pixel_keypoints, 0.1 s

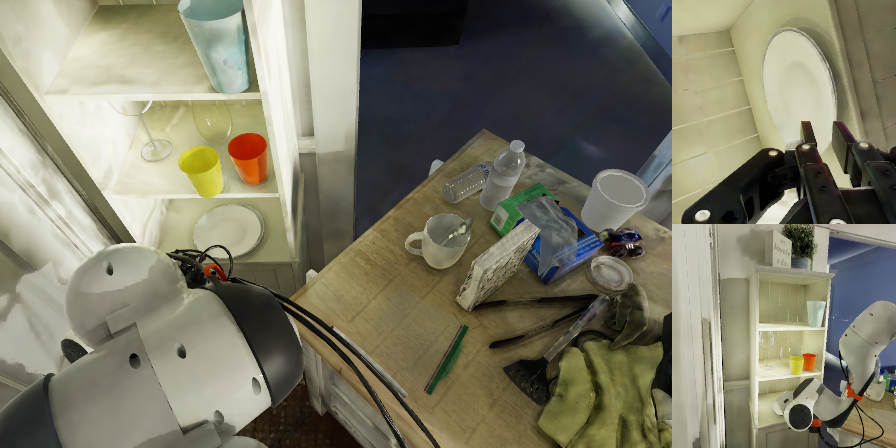R -305 86 961, 26 -34 90, -23 89 40, 21. Camera 922, 0 -59 -81

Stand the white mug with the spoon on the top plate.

R338616452377564452374582453
